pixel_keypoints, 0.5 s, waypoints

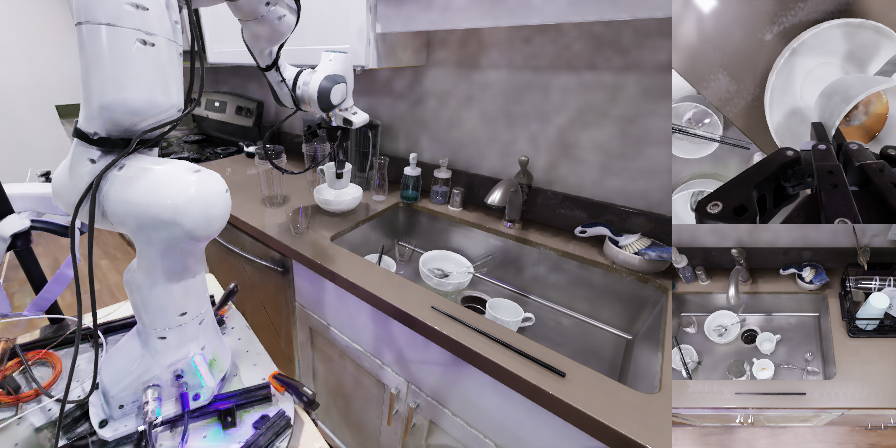R 11 -156 1017, 3 80 60, -13 -59 80, 5. Camera 469, -1 -89 -46

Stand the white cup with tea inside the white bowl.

R503404538504457541503453533
